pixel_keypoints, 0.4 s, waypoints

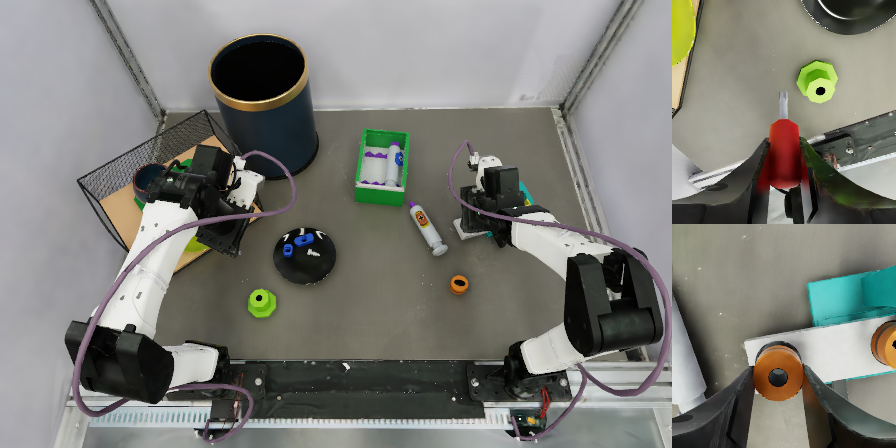R 317 -15 1030, -5 -19 98, 99 -11 3, 38. L -207 46 870, 14 25 96, 91 36 -22, 22. Camera 965, -3 -48 -87

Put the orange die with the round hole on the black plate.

R656501484631487487640485486 L370514500399538503391532497
